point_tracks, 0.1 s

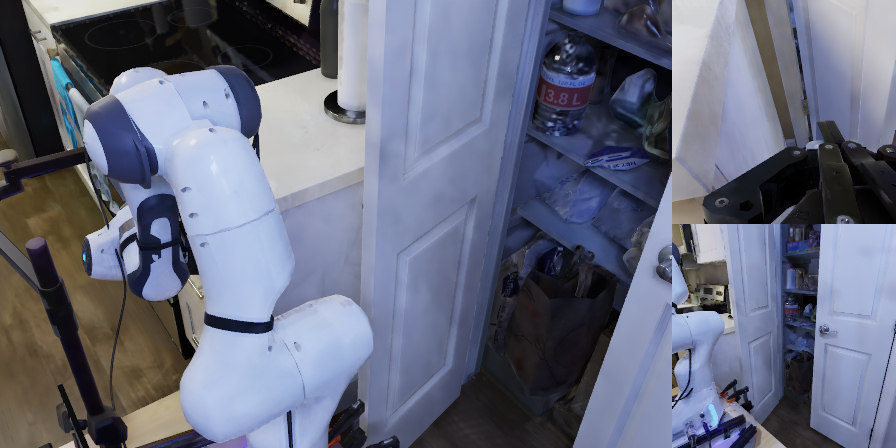R -172 64 1411, 76 2 64, 46 68 -57, 0. Camera 877, 0 -78 -63
0: (200.5, 255.8, 1.334)
1: (250.6, 251.7, 1.417)
2: (254.4, 258.7, 1.406)

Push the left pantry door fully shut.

0: (224.5, 236.0, 1.294)
1: (278.1, 232.5, 1.368)
2: (281.8, 239.3, 1.355)
